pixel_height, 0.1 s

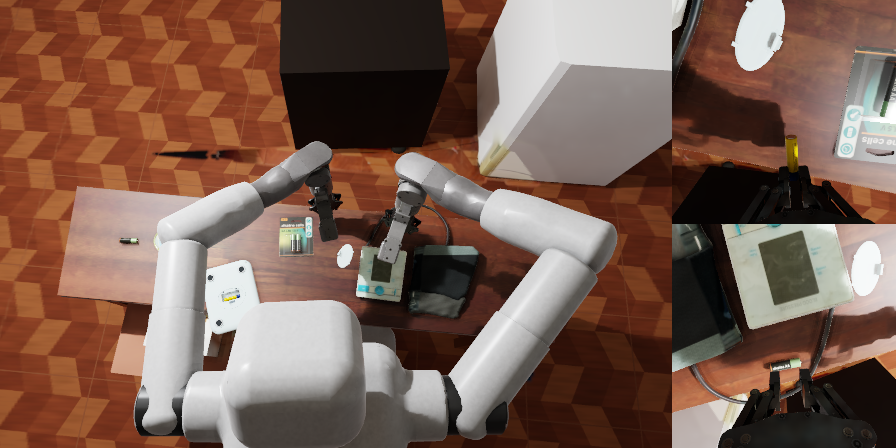R 144 1090 340, -2 100 -8, -94 0 33, 19. L -37 1172 419, 8 99 -7, -98 6 -19, 9. Camera 1214, -1 95 31, 100 1 0

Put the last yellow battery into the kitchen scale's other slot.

R398230124500500500500 L329212044499493495491
